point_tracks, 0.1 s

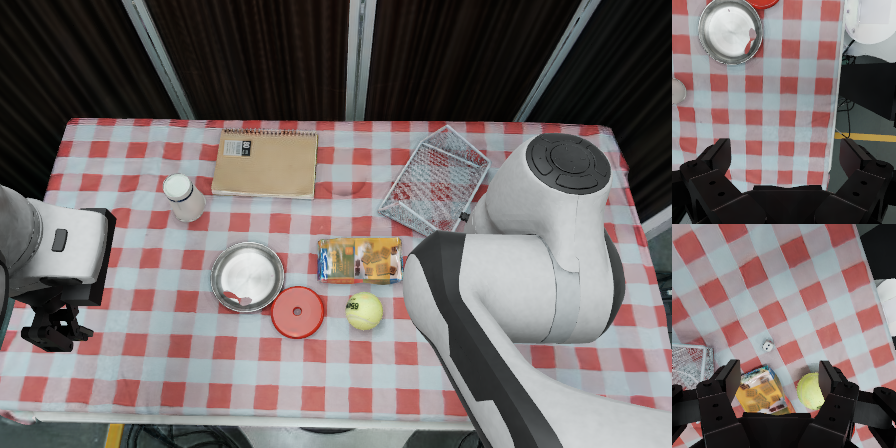R 188 79 707, -1 40 92, -44 82 -36, 62. L -299 87 599, 0 39 92, 1 92 -39, 85. Camera 896, 0 -40 -92
0: (491.9, 249.4, 0.597)
1: (476.3, 254.8, 0.722)
2: (456.5, 303.8, 0.692)
10: (35.4, 264.4, 0.489)
11: (82.1, 338.8, 0.579)
12: (98.4, 254.6, 0.620)

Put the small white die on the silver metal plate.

0: (477.5, 246.7, 0.629)
1: (466.6, 255.8, 0.752)
2: (444.1, 295.7, 0.726)
